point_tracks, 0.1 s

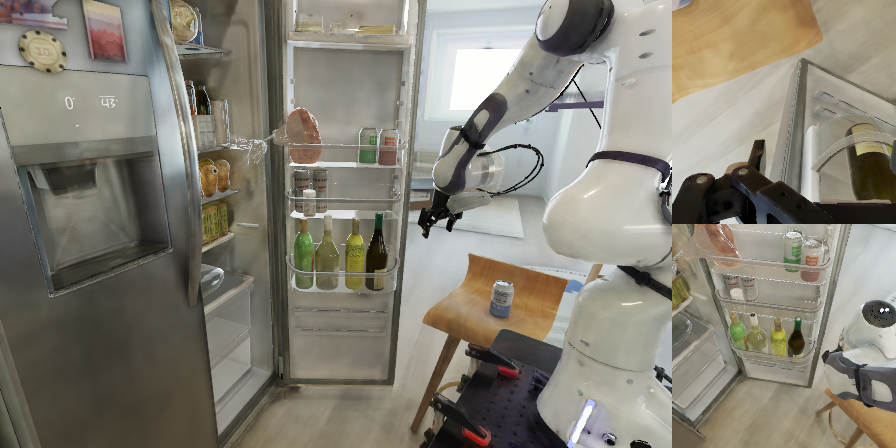R 316 32 1138, -4 82 57, -90 22 -37, 88. Camera 1266, 2 -95 -31
0: (444.5, 201.2, 1.070)
1: (450.2, 230.3, 1.158)
2: (422.7, 238.0, 1.118)

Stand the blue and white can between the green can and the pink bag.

0: (478.5, 223.1, 1.108)
1: (479.1, 247.8, 1.203)
2: (453.2, 255.3, 1.165)
